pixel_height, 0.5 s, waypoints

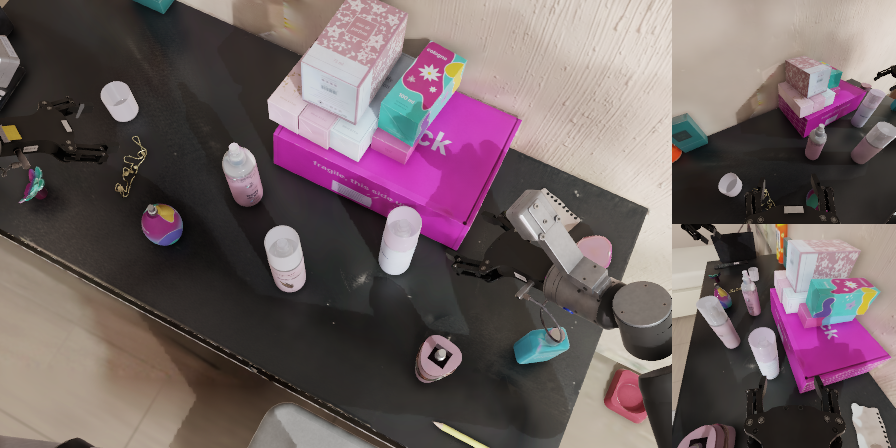R 190 856 309, -59 57 57, 70 0 71, 70. L -333 801 451, 67 60 44, 55 0 -83, 70. Camera 1030, 0 93 36, 100 0 0

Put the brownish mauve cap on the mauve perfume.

R590263090500558499501
